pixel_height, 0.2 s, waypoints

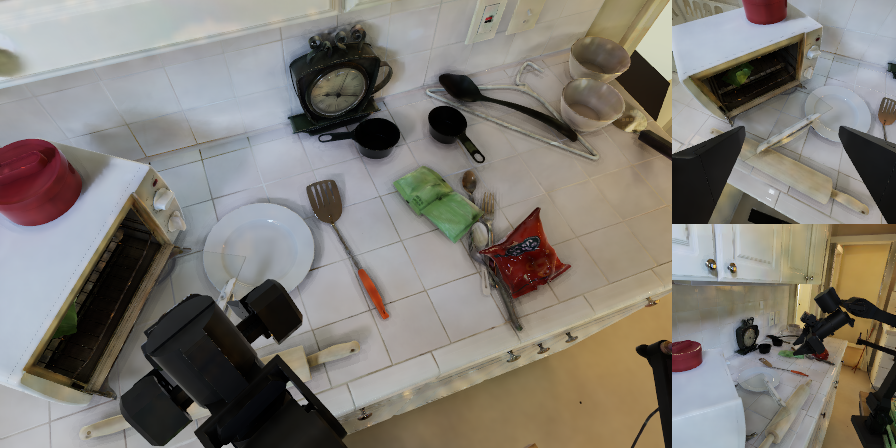R -155 502 140, -52 66 54, 73 1 68, 86. Camera 773, 0 87 49, 100 0 0

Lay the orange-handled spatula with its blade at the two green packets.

R222314246498505496501
